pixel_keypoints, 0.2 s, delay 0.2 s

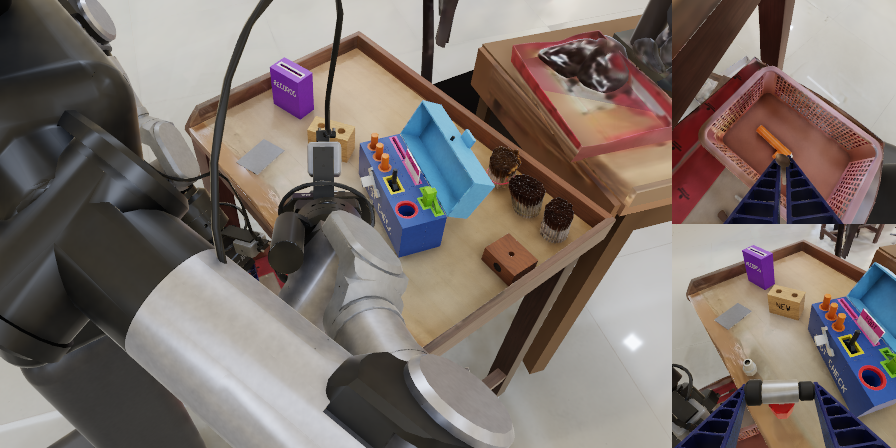R -12 -42 880, -4 -38 92, 100 -3 3, 56. L -138 141 1073, 56 78 29, -51 60 -62, 7. Camera 853, 0 -62 -79

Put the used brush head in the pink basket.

R495505500480459501504458499 L392598531427667550432655546
